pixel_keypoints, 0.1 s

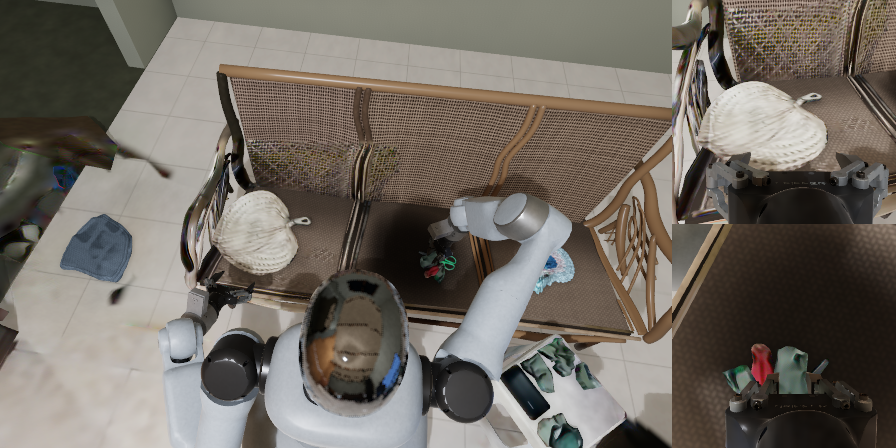R 331 123 1391, -15 53 83, -36 -81 45, 31. L -291 159 1204, 27 -38 88, 94 29 -16, 102. Camera 1285, 2 -49 -87

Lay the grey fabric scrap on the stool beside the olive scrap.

R607526499595558502592546496
